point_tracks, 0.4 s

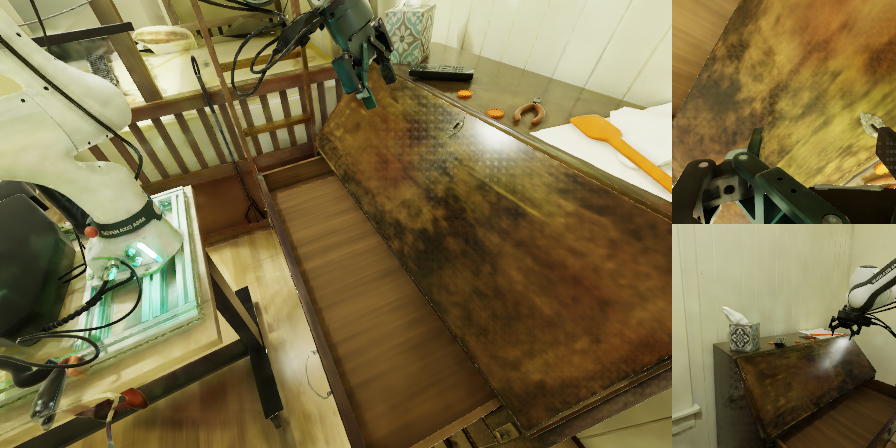R 88 -244 512, 51 66 56, 50 -75 43, 82. Camera 536, -9 -69 -72
0: (352.2, 27.1, 0.445)
1: (370.4, 110.1, 0.490)
2: (393.5, 80.4, 0.534)

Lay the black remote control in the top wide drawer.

0: (377.5, 3.5, 0.472)
1: (393.7, 83.7, 0.514)
2: (412.4, 58.4, 0.561)
